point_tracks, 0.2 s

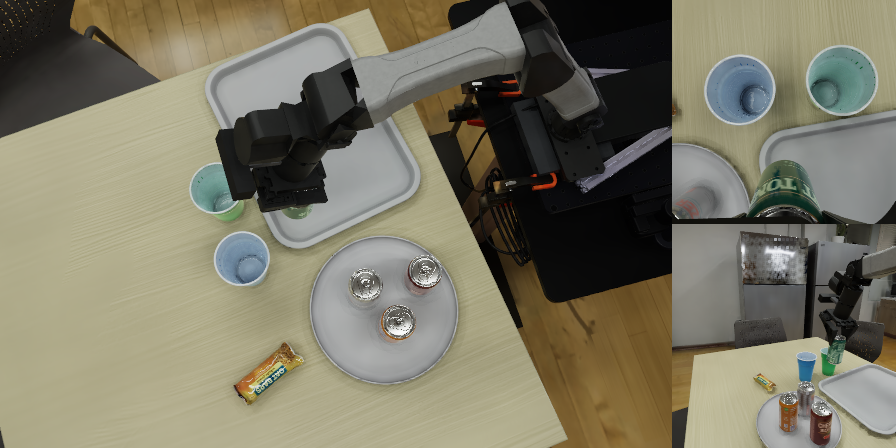R -58 -56 929, -38 37 85, -30 -91 27, 54. Camera 1104, -1 -25 -97
0: (327.3, 150.2, 0.828)
1: (305.3, 209.6, 0.919)
2: (291.4, 165.9, 0.939)

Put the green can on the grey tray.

0: (318.1, 97.0, 0.831)
1: (291.4, 151.5, 0.928)
2: (287.0, 117.6, 0.943)
